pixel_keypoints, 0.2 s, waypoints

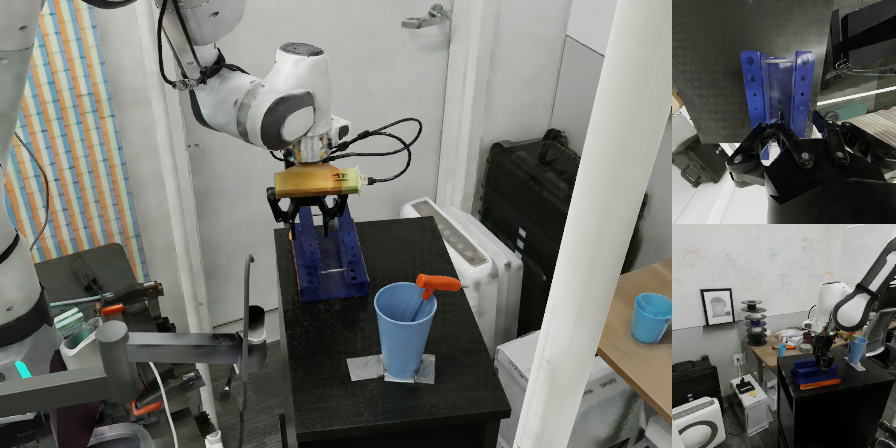R -48 14 1357, 1 81 59, -99 9 -10, 53. Camera 884, -1 -81 -59

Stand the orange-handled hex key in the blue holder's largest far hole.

R473396479496482481452488480
